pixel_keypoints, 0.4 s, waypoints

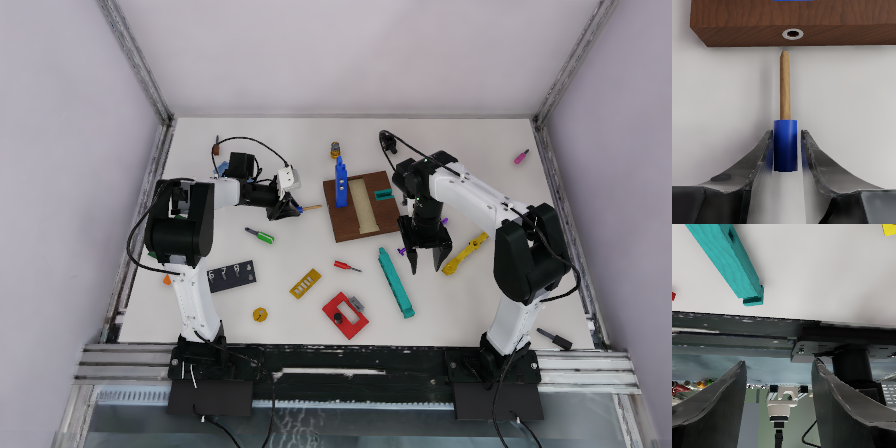R 196 91 938, 4 69 72, 99 -12 6, 46. L -105 -43 1120, 85 8 51, 21 85 -48, 16. Camera 990, -1 -49 -87

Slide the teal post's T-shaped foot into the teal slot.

L423470502466483504465474498
